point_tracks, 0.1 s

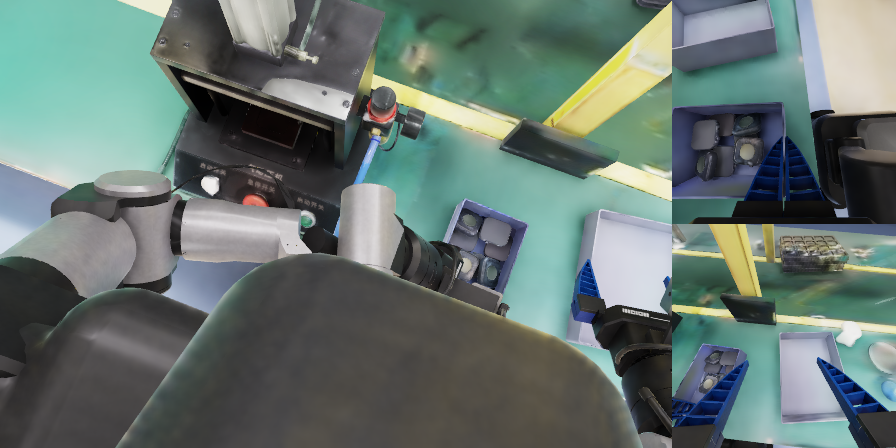R 383 72 758, 16 -62 77, 98 21 -3, 101. L 182 115 878, 54 34 77, -39 91 -14, 3. Camera 916, 0 -15 -99
0: (651.6, 351.5, 0.666)
1: (581.9, 269.3, 0.759)
2: (673.4, 288.9, 0.756)
10: (422.3, 278.1, 0.785)
11: (453.1, 306.5, 0.876)
12: (458.5, 292.7, 0.879)

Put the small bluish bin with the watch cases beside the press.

0: (651.6, 351.6, 0.666)
1: (581.7, 269.3, 0.759)
2: (673.5, 289.0, 0.756)
10: (422.5, 277.8, 0.778)
11: (453.9, 305.8, 0.869)
12: (458.6, 293.5, 0.871)
